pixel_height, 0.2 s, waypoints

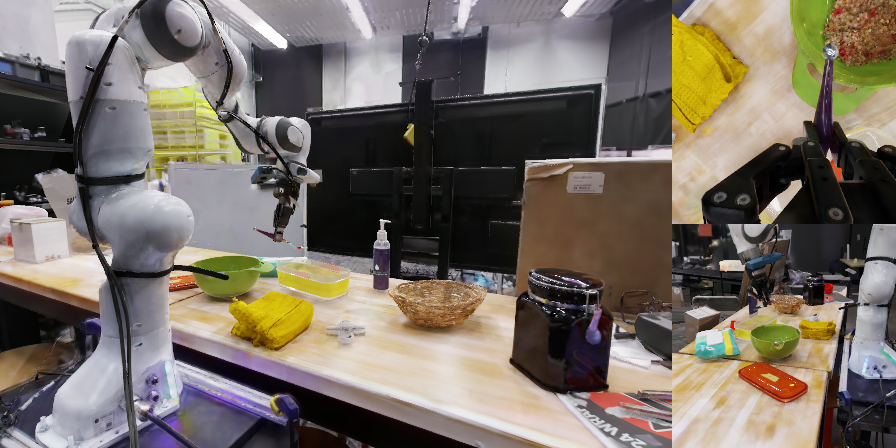R -165 177 977, -16 94 -29, -36 22 91, 16. Camera 340, 0 14 99, 100 0 0

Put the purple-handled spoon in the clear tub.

R293239155501528491484
